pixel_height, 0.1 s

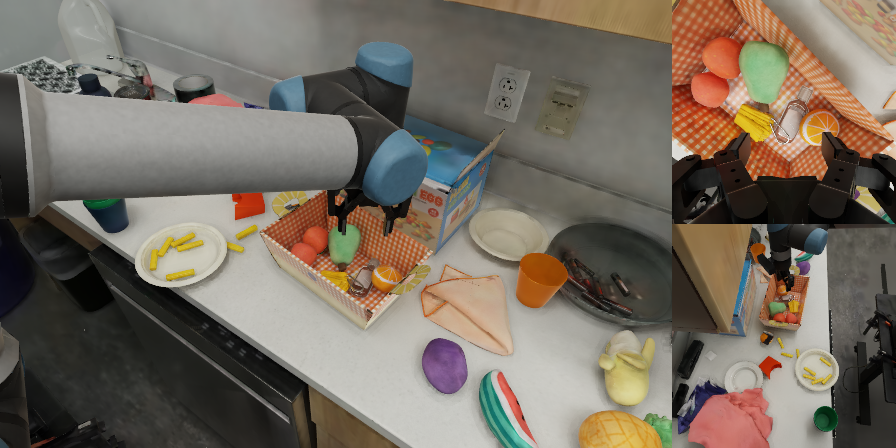R 50 527 566, -5 100 -3, 100 5 2, 64. Camera 672, 0 68 74, 100 0 0

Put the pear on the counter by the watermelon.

R341215135504508494499
